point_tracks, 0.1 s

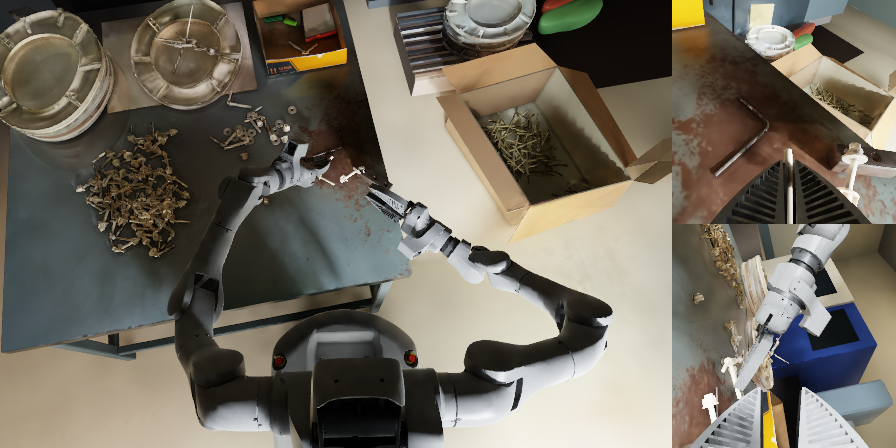R 103 -87 1322, -78 -58 23, 12 -50 -85, 32. L -31 -189 1456, 54 -27 80, 81 44 -39, 6. Camera 1389, 0 -34 -94
0: (408.6, 217.7, 1.295)
1: (371.5, 197.8, 1.345)
2: (375.1, 187.3, 1.300)
10: (302.3, 169.0, 1.360)
11: (329.1, 163.7, 1.451)
12: (322.3, 160.4, 1.461)

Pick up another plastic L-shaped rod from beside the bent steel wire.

0: (408.5, 217.6, 1.286)
1: (371.8, 195.9, 1.334)
2: (374.2, 187.5, 1.284)
10: (302.5, 173.9, 1.346)
11: (331.3, 167.0, 1.431)
12: (326.0, 165.3, 1.442)
